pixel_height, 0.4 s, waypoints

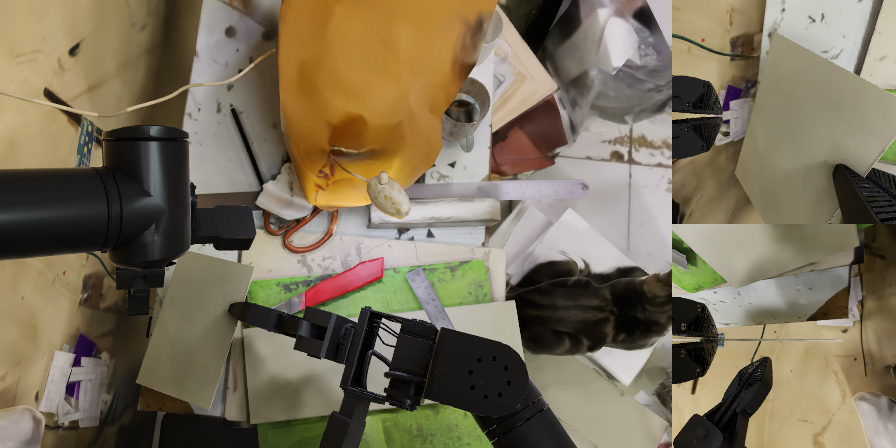R -130 909 94, -87 42 27, -41 -91 9, 2. L -269 927 102, -25 90 -36, 20 -31 -93, 0. Camera 1001, 0 97 23, 100 0 0

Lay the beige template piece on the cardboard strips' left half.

R261337092504523513498 L135289097502500501500
